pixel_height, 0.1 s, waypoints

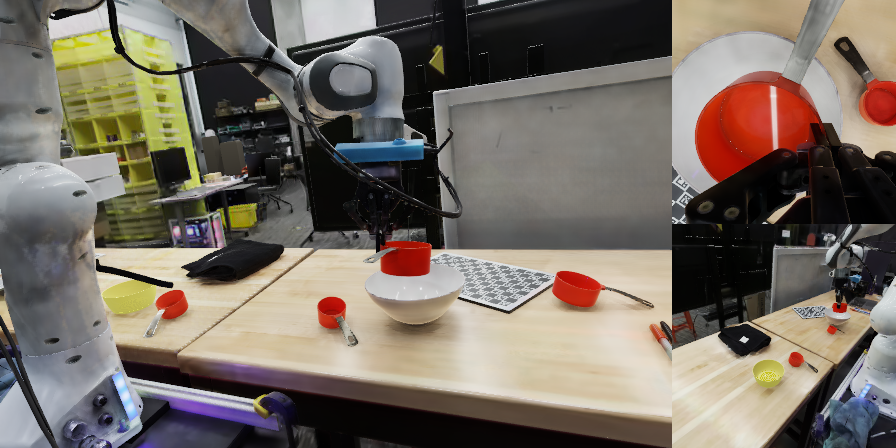R 51 222 726, -9 98 -15, -97 -6 22, 4. Camera 362, -3 23 97, 99 13 0

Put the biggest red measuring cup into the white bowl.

R383258121500500500497
